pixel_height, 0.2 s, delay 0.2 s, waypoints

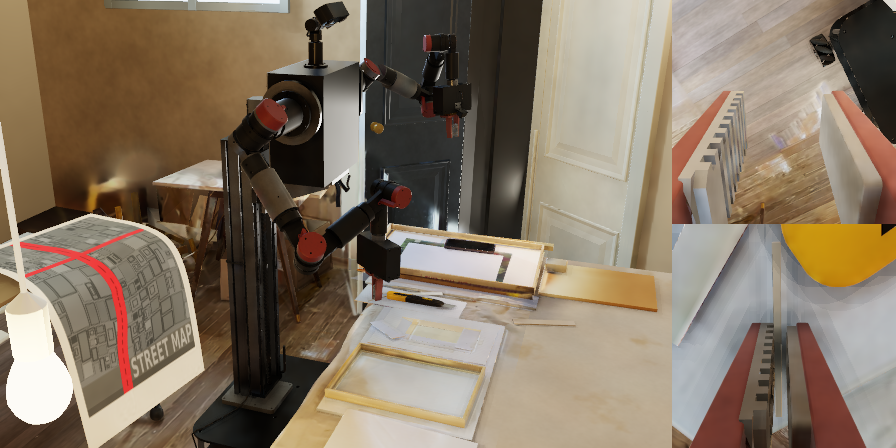R 108 838 1751, 0 100 0, 51 1 -86, 4. L 386 546 2371, 5 100 -7, -76 0 -65, 25. Base. Head 0 58. Camera 853, 0 34 94, 100 0 0

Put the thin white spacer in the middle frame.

R376291027500501500496 L453133307500499499499 B499499500
